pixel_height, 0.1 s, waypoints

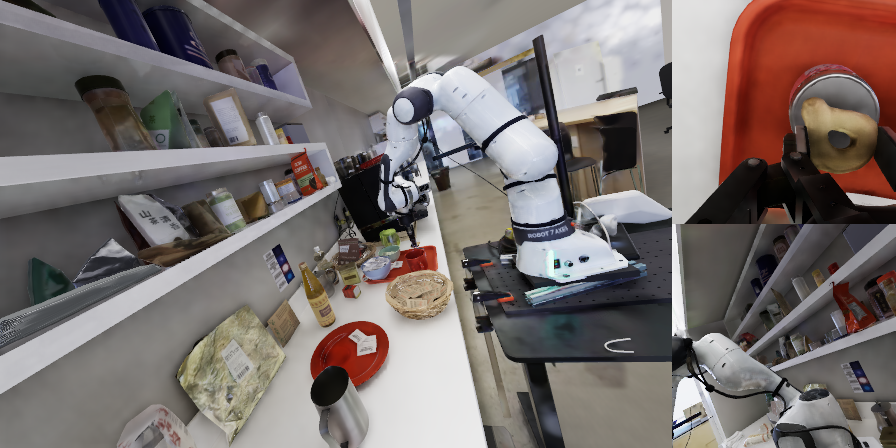R 235 465 1100, 0 100 0, -25 0 -97, 46. Camera 547, -8 20 98, 93 36 0

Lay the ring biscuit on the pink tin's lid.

R414244082500499500499
